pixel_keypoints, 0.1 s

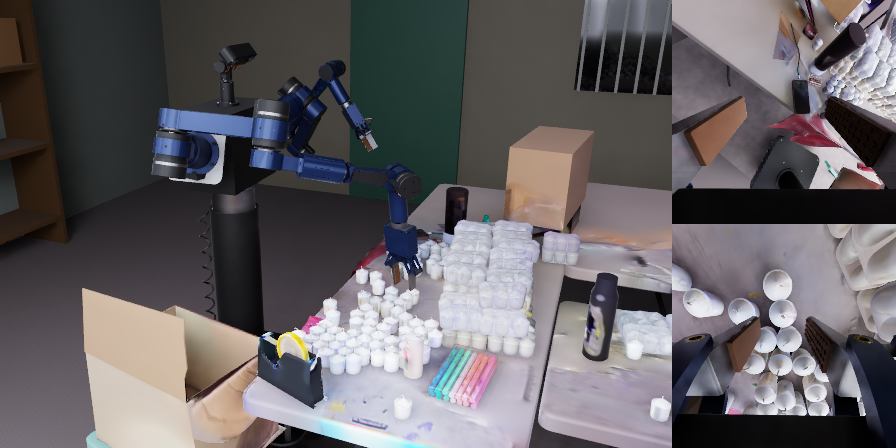R 192 164 1779, 12 89 45, 70 24 -67, 46. L 137 -278 2366, 52 85 11, 16 3 -99, 75. Camera 847, 0 -94 -34

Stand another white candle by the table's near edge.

R566538504559587506579599503
